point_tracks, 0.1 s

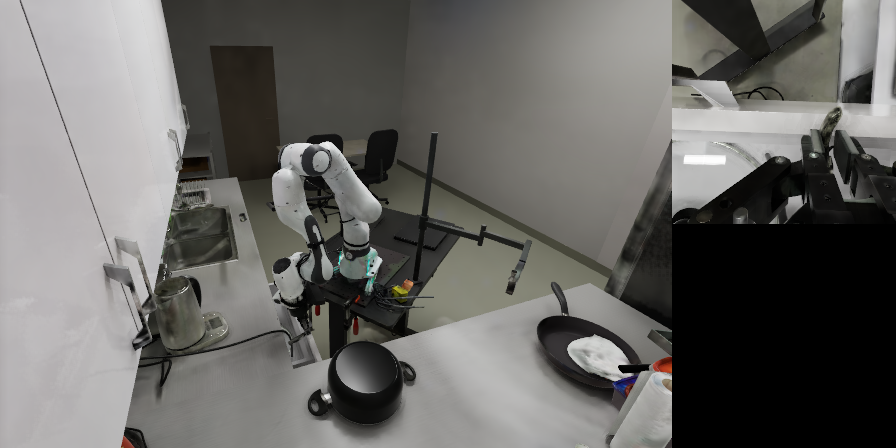R -114 427 1322, 22 84 50, 34 42 -84, 16. Camera 967, 0 -89 -45
0: (299.0, 309.7, 1.262)
1: (306.2, 327.9, 1.337)
2: (308.5, 334.0, 1.307)

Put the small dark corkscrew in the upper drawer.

0: (294.9, 316.7, 1.267)
1: (299.7, 337.0, 1.333)
2: (300.9, 340.6, 1.316)
